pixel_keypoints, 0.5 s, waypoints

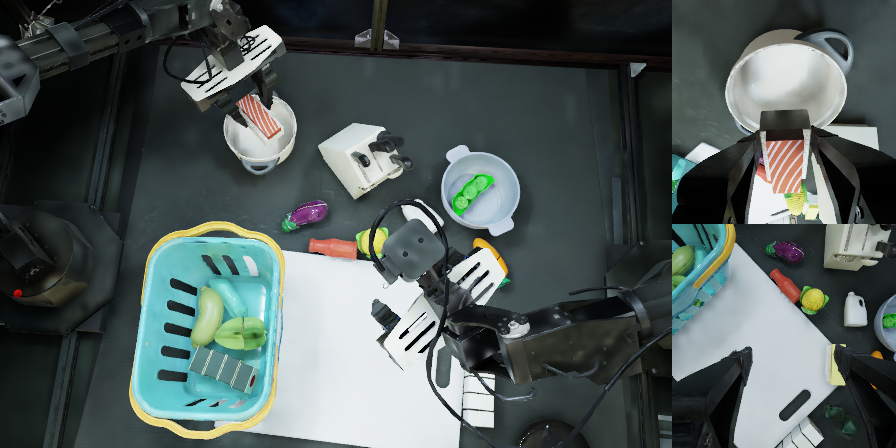R 78 73 751, -38 -19 90, 76 -63 18, 63. L -125 -170 963, 14 45 88, 76 -62 20, 36. Camera 980, 0 -29 -96

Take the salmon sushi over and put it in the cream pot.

R622641500539628499592557501 L394254507428319506405346508
